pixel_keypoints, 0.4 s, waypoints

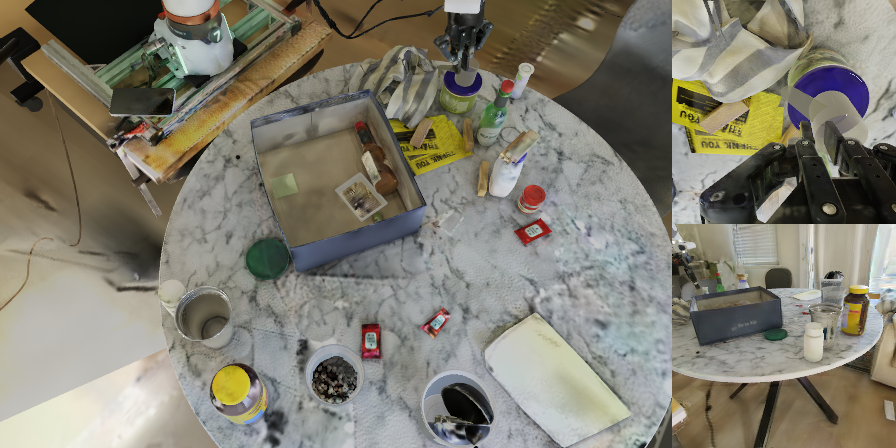R 270 -343 1143, 11 61 78, 89 -41 20, 18. Camera 985, 0 -45 -89

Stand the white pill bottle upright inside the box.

R610164406590260410623239419
